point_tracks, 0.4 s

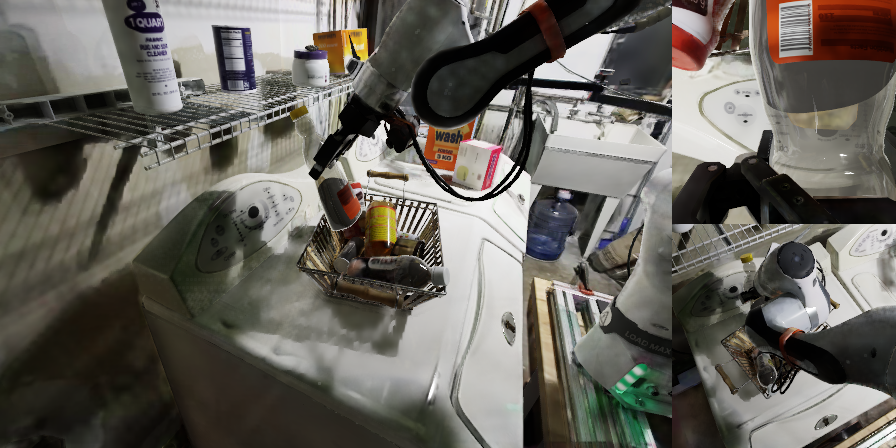R -30 -108 649, -54 63 56, -35 44 -83, 68. Camera 456, 5 -85 -52
0: (355.6, 122.1, 0.582)
1: (329.4, 164.0, 0.685)
2: (312.2, 177.2, 0.613)

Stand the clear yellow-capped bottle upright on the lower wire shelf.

0: (358.4, 73.4, 0.539)
1: (323.8, 125.2, 0.627)
2: (313.5, 130.2, 0.588)
